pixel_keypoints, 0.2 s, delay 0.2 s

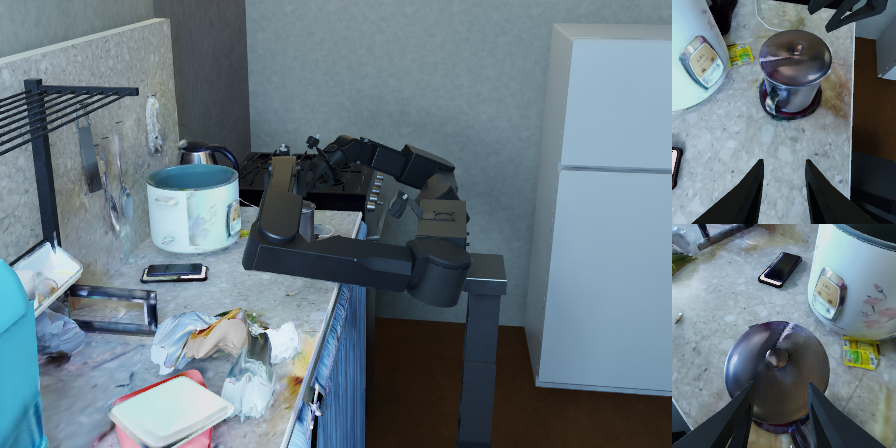R -83 -107 2179, -69 68 -24, -55 -28 79, 40. L -126 -60 1971, -3 41 91, 100 -3 5, 32. Base. Camera 822, 0 -94 -34

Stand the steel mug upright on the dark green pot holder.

R503398501480444499468436502 L449432500462464500440465500 B500500499
